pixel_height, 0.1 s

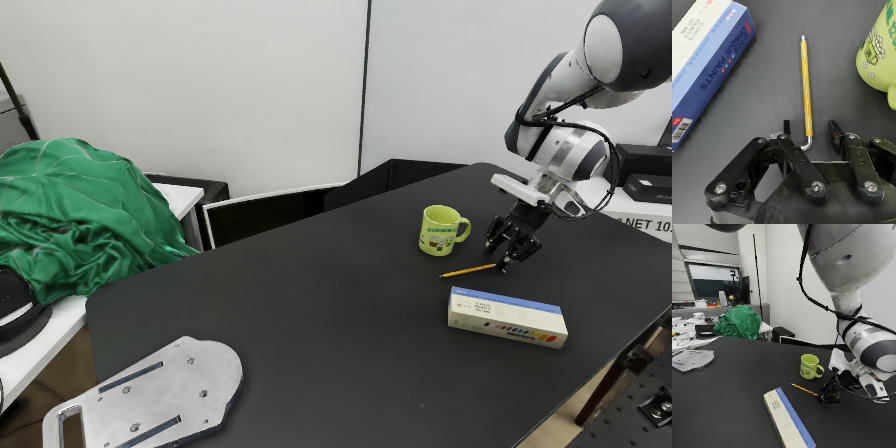R 382 566 696, -49 83 -25, -28 12 95, 45. Camera 588, 1 56 83, 100 -2 0

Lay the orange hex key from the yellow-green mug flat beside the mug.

R500247059500499499499
